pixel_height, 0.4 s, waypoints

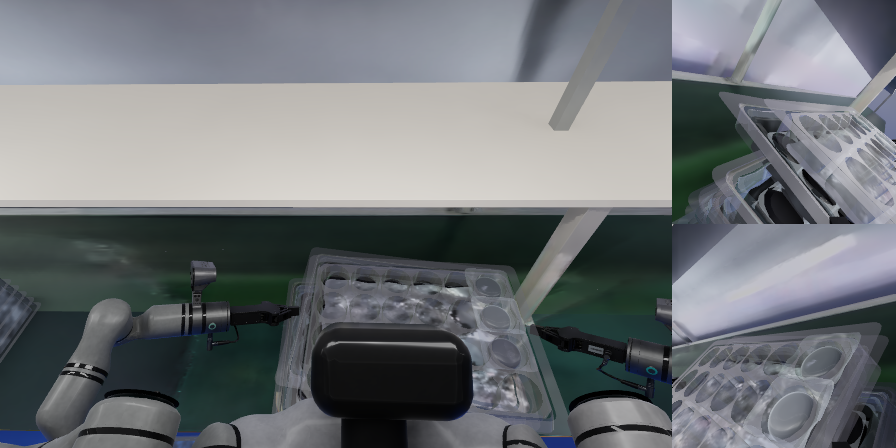R 387 617 295, -71 45 54, 70 53 48, 0. L -94 627 346, 89 36 27, 44 -60 -66, 0. Camera 838, -1 72 69, 100 1 0

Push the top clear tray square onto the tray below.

R534330221499499502500 L299311215499504495500
